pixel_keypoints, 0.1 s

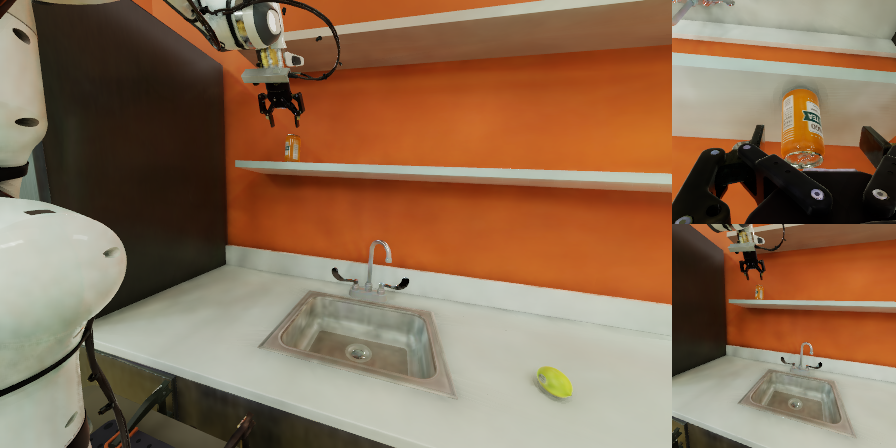R -176 -337 790, 5 77 63, -98 -8 17, 87. Camera 539, 5 -99 -15

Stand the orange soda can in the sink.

R443299503465358501435358504
